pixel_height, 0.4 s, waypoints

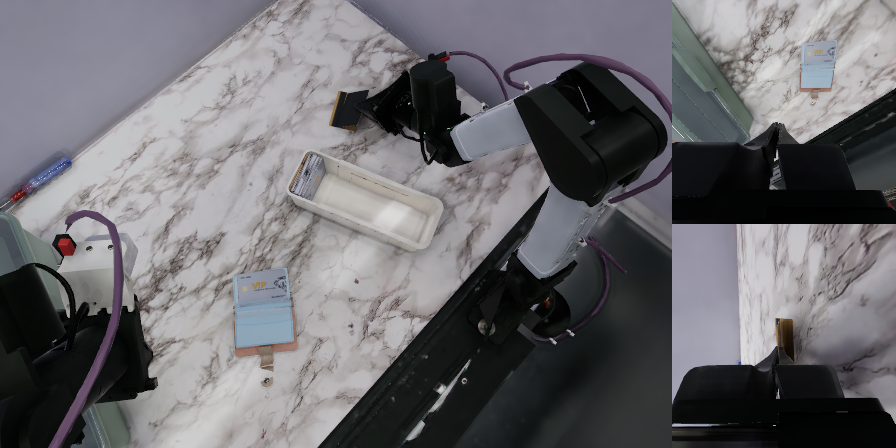R 56 717 482, -50 49 72, 54 82 -18, 1. L -227 509 10, -5 91 41, 99 1 11, 0. Camera 752, 0 95 31, 100 0 0

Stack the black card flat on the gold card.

R363106037504496503499 L140352243500500499501
